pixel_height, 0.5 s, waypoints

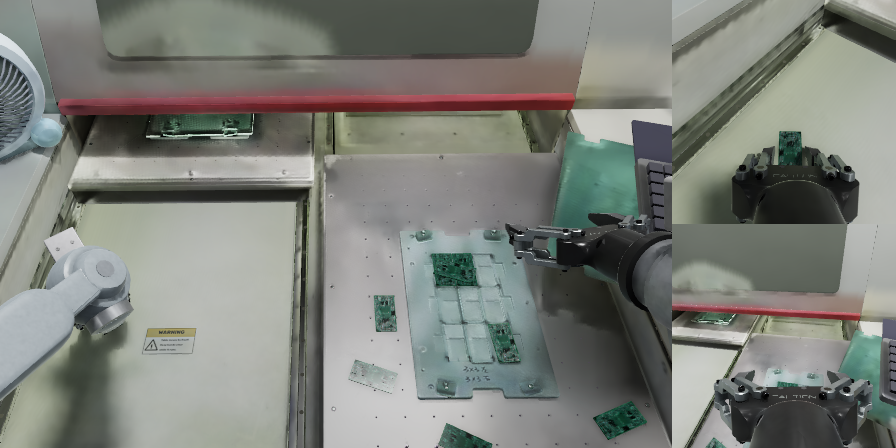R 244 498 428, -16 57 80, 98 3 17, 101. L -401 846 519, -31 87 39, 78 0 63, 44. Camera 857, 0 76 65, 100 0 0

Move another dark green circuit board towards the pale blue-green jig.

L103312012500501500480
